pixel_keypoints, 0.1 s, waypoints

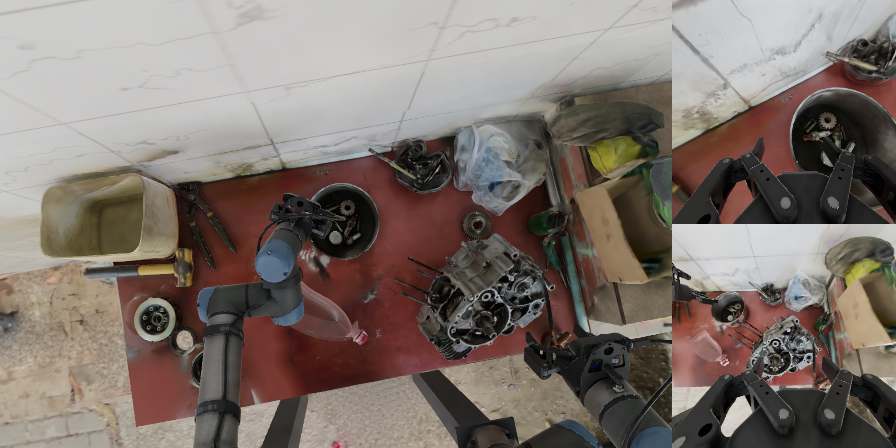R 408 204 910, -9 -38 92, 99 -17 3, 88. L -75 -37 1240, 17 -39 91, 94 34 -3, 87. Camera 1343, 0 -9 -100

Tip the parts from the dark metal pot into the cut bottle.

L461506513492490512453469512
